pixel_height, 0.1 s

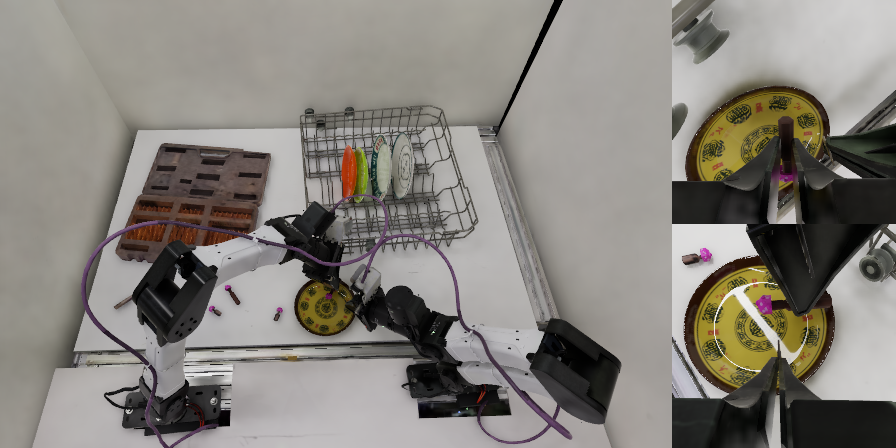R 50 924 352, -75 41 52, 57 0 82, 2. L 13 919 404, 52 85 7, 79 -44 -43, 11. Camera 984, 2 85 53, 100 -2 0

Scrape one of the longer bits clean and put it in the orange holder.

R348301066500501501498 L336282070499501497489
